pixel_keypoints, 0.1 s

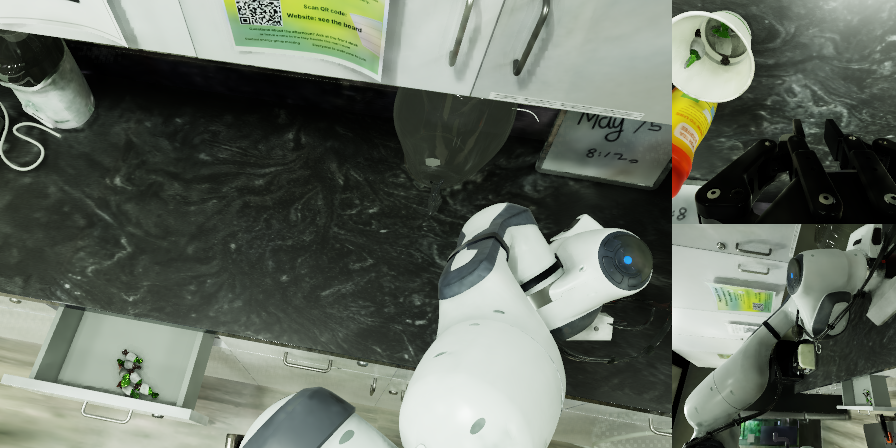R 320 95 915, -2 16 99, -100 -2 -2, 26. Camera 1026, 1 -44 -90

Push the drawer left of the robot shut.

R630526561623547551602551549
